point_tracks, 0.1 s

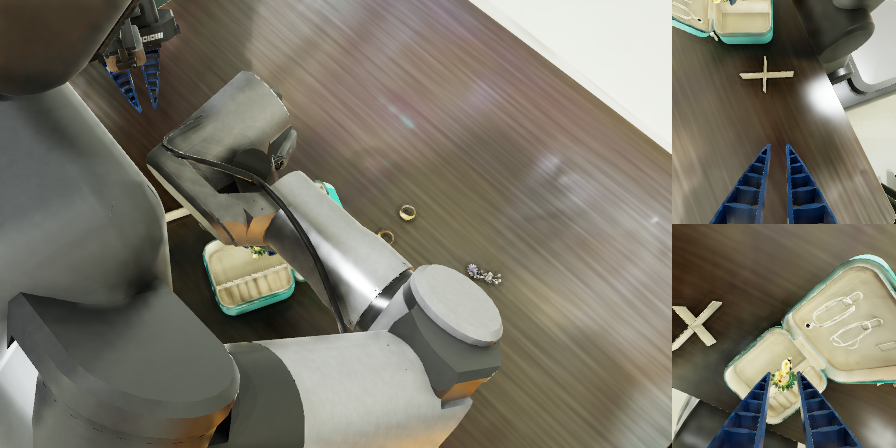R -94 27 987, 4 33 94, 95 29 -14, 25. L -240 -156 1035, 16 82 55, -95 28 -15, 15. Camera 955, 0 -45 -89
0: (243.0, 212.1, 0.874)
1: (240.4, 241.3, 0.991)
2: (275.2, 252.4, 0.984)
10: (115.6, 7.3, 0.969)
11: (130.9, 103.1, 1.032)
12: (158.3, 96.0, 1.038)

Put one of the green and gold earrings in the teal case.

0: (239.6, 207.4, 0.891)
1: (240.7, 236.8, 1.008)
2: (270.0, 246.5, 1.002)
10: (115.5, 7.3, 0.969)
11: (130.5, 103.3, 1.032)
12: (158.6, 95.9, 1.038)
